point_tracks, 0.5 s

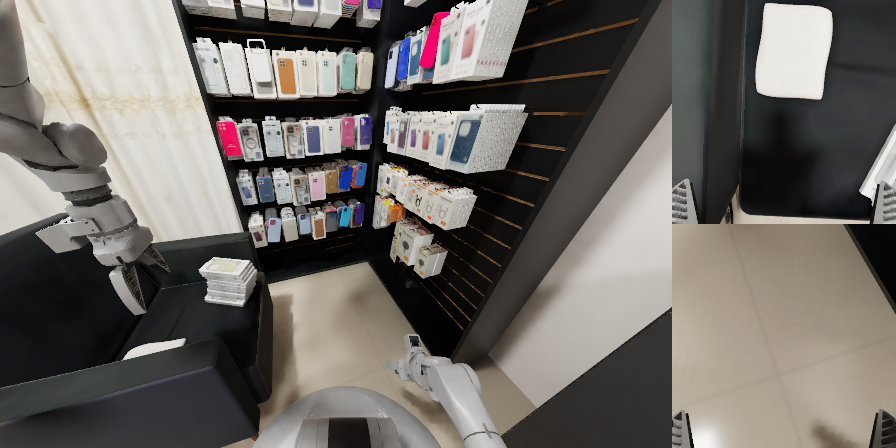R 258 553 760, 0 53 85, 100 1 -1, 119. L -458 162 482, 1 87 50, -31 -47 83, 119. Base. Head 0 30. Camera 692, -1 -87 -50
0: (411.3, 367.0, 0.657)
1: (383.7, 363.5, 0.760)
2: (418.9, 363.9, 0.759)
10: (127.1, 250.3, 0.422)
11: (165.1, 269.9, 0.539)
12: (138.3, 312.1, 0.424)
base: (0.000, 0.000, 0.000)
head: (-0.002, 0.524)

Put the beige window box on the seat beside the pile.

0: (411.3, 366.8, 0.658)
1: (383.7, 363.3, 0.760)
2: (418.9, 363.8, 0.759)
10: (127.0, 250.4, 0.422)
11: (165.0, 270.0, 0.539)
12: (138.2, 312.1, 0.424)
base: (0.024, -0.008, -0.012)
head: (0.000, 0.524)
